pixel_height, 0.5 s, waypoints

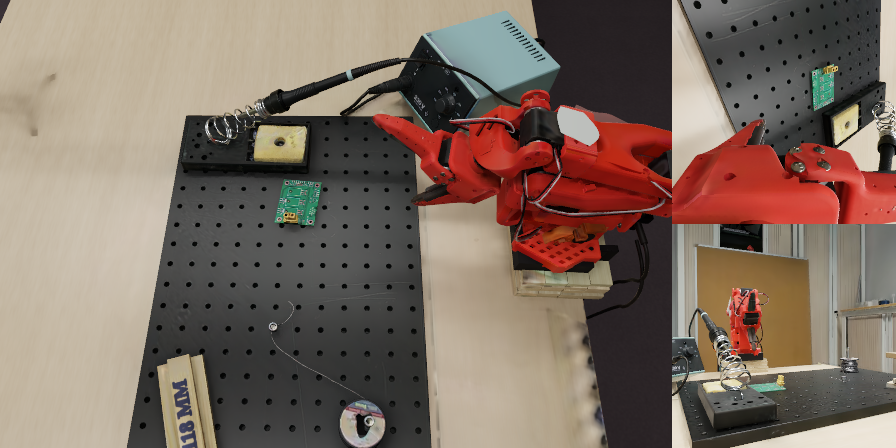R 66 495 289, -56 82 9, -79 -57 24, 114. Camera 573, -1 89 45, 100 2 0

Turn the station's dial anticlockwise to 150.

R409163082497526502430
